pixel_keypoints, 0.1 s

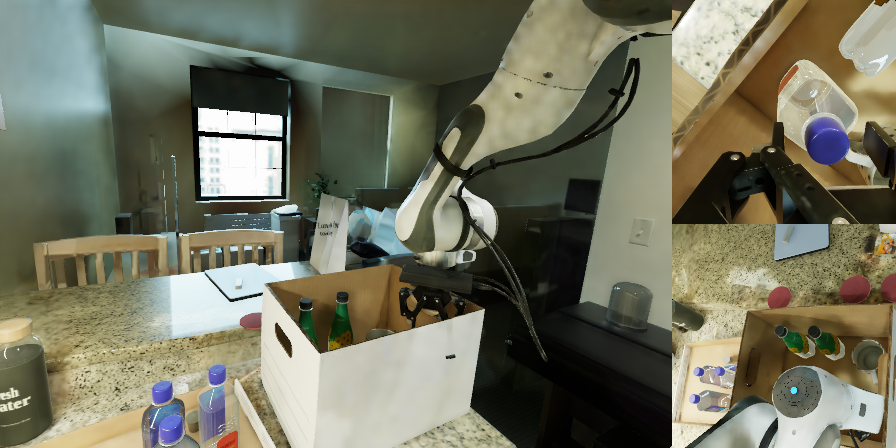R 206 248 728, -4 98 18, -93 -10 35, 61. Camera 549, 4 -98 -19

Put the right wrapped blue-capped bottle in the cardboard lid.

R595590505608671507574660503
